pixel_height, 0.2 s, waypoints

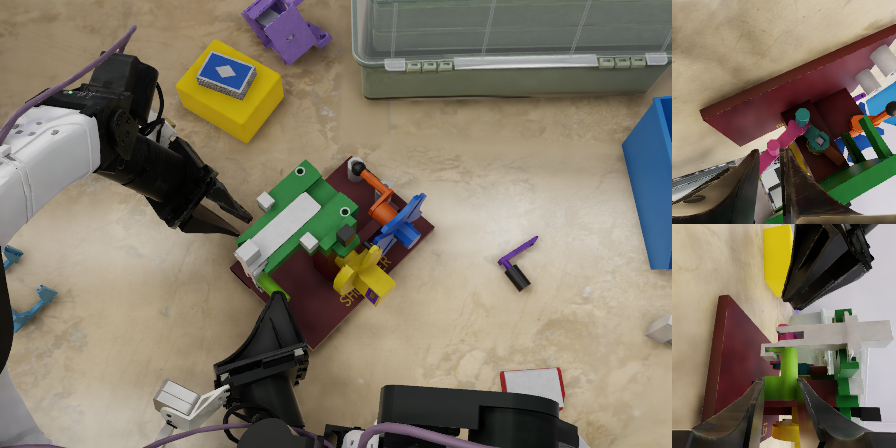R -85 783 214, -35 10 93, 15 -98 16, 26. L -131 778 321, 55 83 0, 63 -42 65, 19. Camera 849, -1 93 38, 100 1 0

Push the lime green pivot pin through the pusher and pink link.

R271308070515500481474 L235220072500500501499
